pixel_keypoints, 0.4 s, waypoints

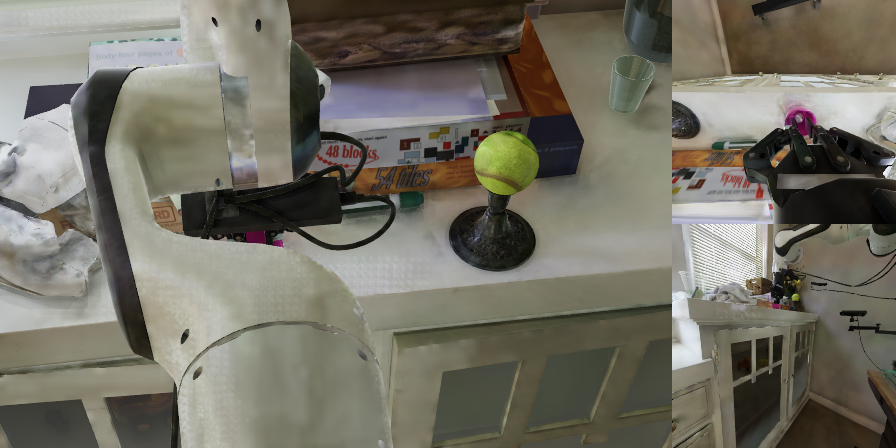R -82 22 962, -1 61 79, -99 10 -9, 22. Camera 770, 0 -67 -74

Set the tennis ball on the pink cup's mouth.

R466338436494456447447460448
